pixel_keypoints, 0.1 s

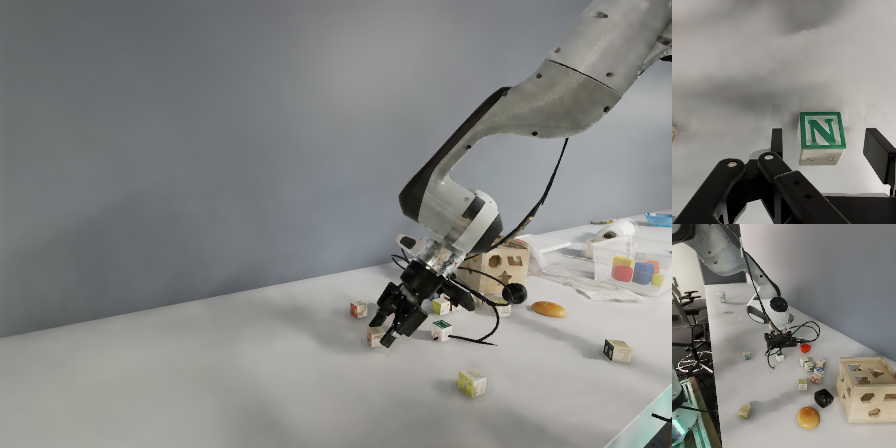R 90 225 671, -60 80 1, 23 19 -96, 62. Camera 372, 1 -98 -19

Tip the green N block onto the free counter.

R578594504537649503551679504
